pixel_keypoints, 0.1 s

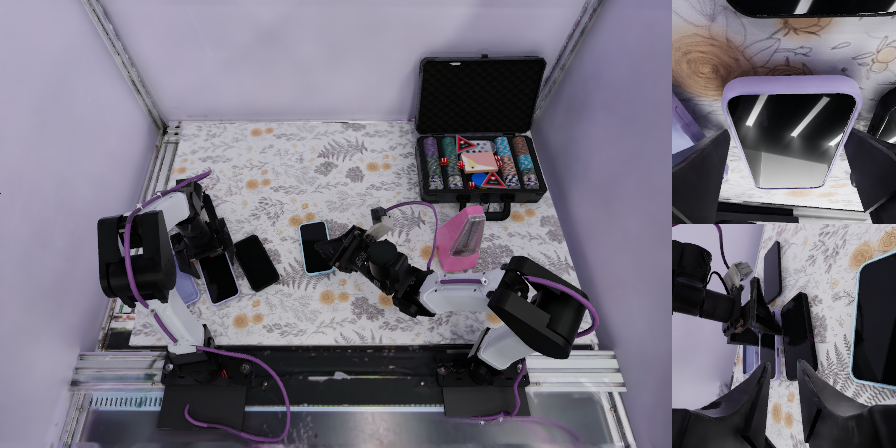R -27 49 917, -65 -52 55, 53 21 82, 22. L -315 108 1041, 2 52 86, 91 -37 20, 87. Camera 965, -1 -50 -87

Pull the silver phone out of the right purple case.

R524579500482530497494535503 L364529500400549501357576499
